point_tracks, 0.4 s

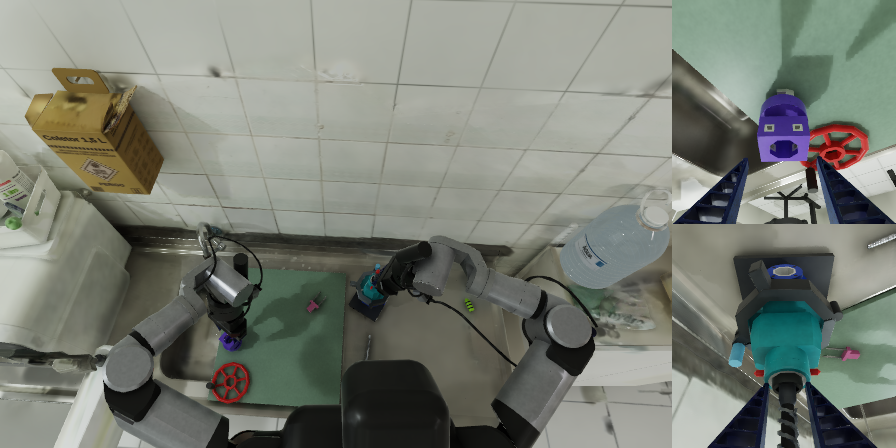R 119 158 1046, -29 28 91, -53 74 -40, 33. L -309 316 1046, -15 64 75, 79 53 -30, 59. Camera 1170, -1 -48 -88
0: (395.7, 272.2, 0.936)
1: (381.9, 271.8, 1.056)
2: (372.9, 286.5, 1.035)
10: (225.0, 315.0, 0.956)
11: (238.1, 342.7, 1.035)
12: (218.7, 325.7, 1.058)

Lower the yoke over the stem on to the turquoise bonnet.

10: (225.6, 317.3, 0.965)
11: (238.6, 344.7, 1.043)
12: (219.2, 327.7, 1.067)
